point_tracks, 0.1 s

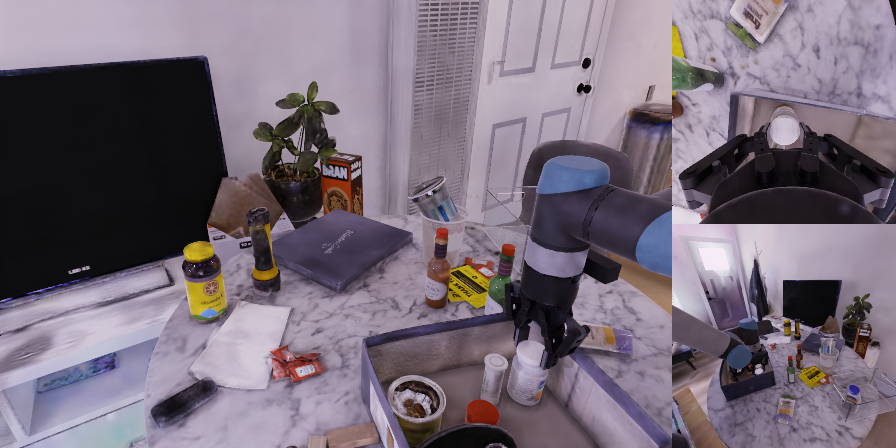R 311 194 670, 4 90 44, 40 39 -83, 43. Camera 582, -3 -90 -44
0: (548.9, 284.0, 0.616)
1: (519.3, 335.5, 0.696)
2: (551.2, 361.3, 0.643)

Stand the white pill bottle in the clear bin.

0: (549.6, 278.4, 0.613)
1: (529.4, 338.4, 0.676)
2: (541.2, 347.9, 0.657)
